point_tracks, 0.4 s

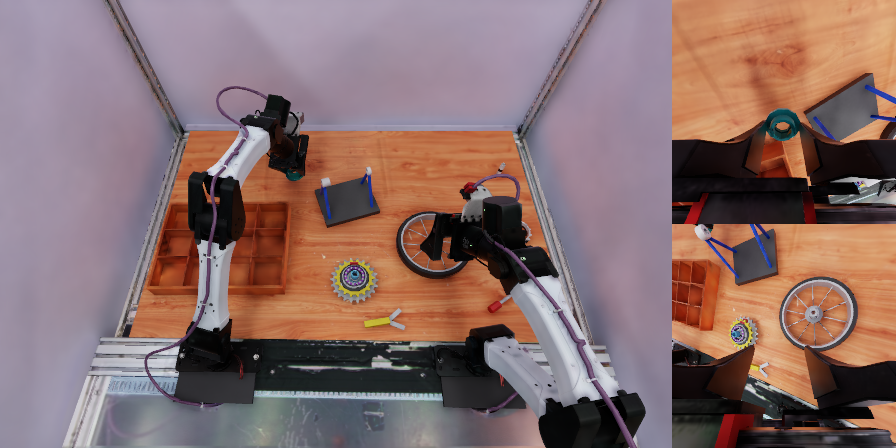R 239 44 863, -37 -23 90, 93 -4 37, 81. L -121 -159 1093, 26 10 96, 96 12 -27, 54. Camera 936, -2 -51 -86
0: (477.3, 260.0, 0.755)
1: (421.7, 244.6, 0.844)
2: (458.1, 241.9, 0.881)
10: (277.6, 158.2, 0.977)
11: (306.1, 170.5, 1.083)
12: (282.7, 168.4, 1.103)

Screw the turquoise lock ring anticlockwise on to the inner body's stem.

0: (465.8, 257.2, 0.763)
1: (407.7, 235.5, 0.823)
2: (435.8, 234.6, 0.881)
10: (275.6, 154.7, 0.911)
11: (308.4, 167.3, 1.007)
12: (298.4, 168.9, 1.022)
